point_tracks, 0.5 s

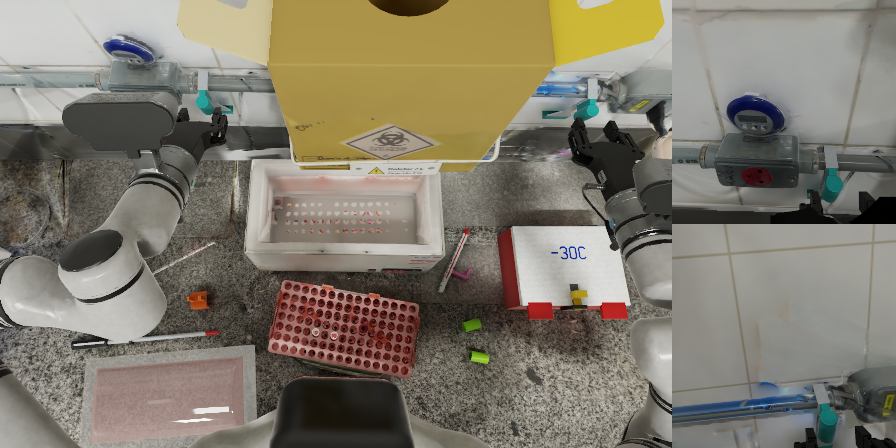R 381 -138 618, 6 -80 60, 100 9 1, 41. L -194 -153 601, -3 -62 79, 100 -2 2, 41. Camera 845, 0 -29 -96
0: (623.9, 191.0, 0.545)
1: (574.7, 128.1, 0.617)
2: (615.9, 131.7, 0.618)
10: (177.8, 158.9, 0.506)
11: (221.8, 116.8, 0.601)
12: (178.7, 117.6, 0.600)

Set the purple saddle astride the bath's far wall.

0: (625.8, 196.3, 0.540)
1: (575.6, 132.2, 0.612)
2: (617.8, 135.9, 0.613)
10: (175.9, 161.8, 0.499)
11: (221.0, 118.6, 0.594)
12: (176.6, 119.4, 0.593)
